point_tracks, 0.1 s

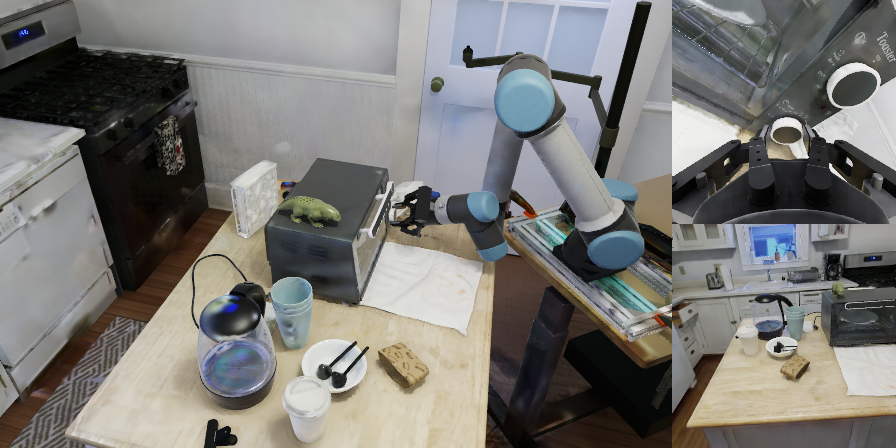R 175 -25 1532, -68 7 73, 14 -96 22, 40. Camera 951, 0 -81 -58
0: (431.6, 211.7, 1.444)
1: (396.3, 225.4, 1.526)
2: (398.8, 205.2, 1.539)

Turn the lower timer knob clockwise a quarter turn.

0: (432.2, 207.1, 1.448)
1: (397.1, 217.7, 1.528)
2: (398.1, 211.4, 1.536)
